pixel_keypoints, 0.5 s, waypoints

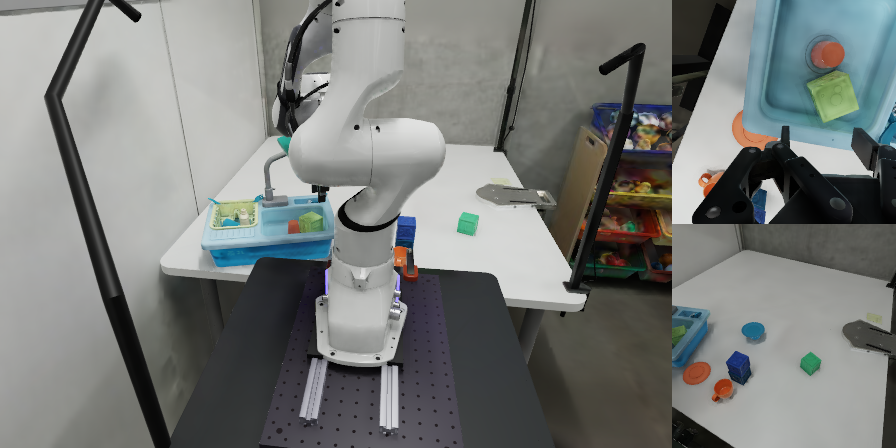R -52 -85 1235, -1 86 51, -33 -49 81, 63. Camera 725, 0 -87 -50

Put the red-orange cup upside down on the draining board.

R461410515468474517458459509
